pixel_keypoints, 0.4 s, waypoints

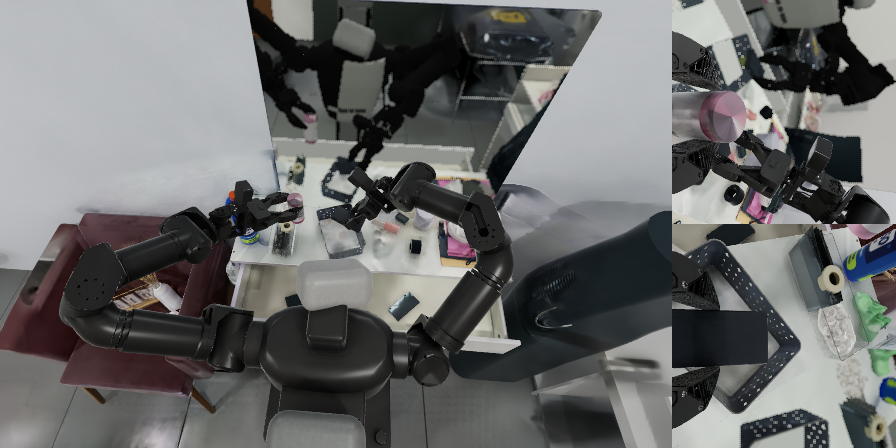R 44 -18 1228, -51 30 81, 43 -72 54, 57. L -123 -67 1073, 77 -29 57, 59 68 -44, 46. Camera 1129, 1 -55 -84

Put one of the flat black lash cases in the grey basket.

R522471506503510496505488495 L427484500465477502456460498
